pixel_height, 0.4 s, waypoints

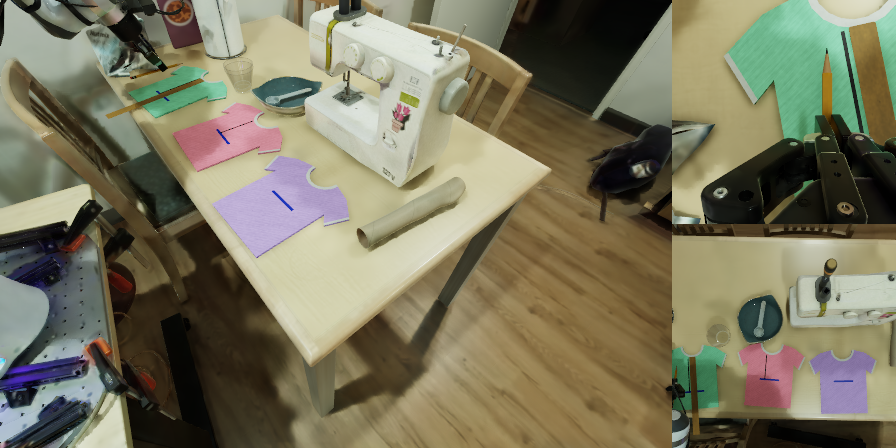R -535 487 1013, 25 93 29, 56 10 -82, 6. Camera 552, 1 78 62, 100 -1 0

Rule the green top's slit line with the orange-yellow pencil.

R161072039488480495494
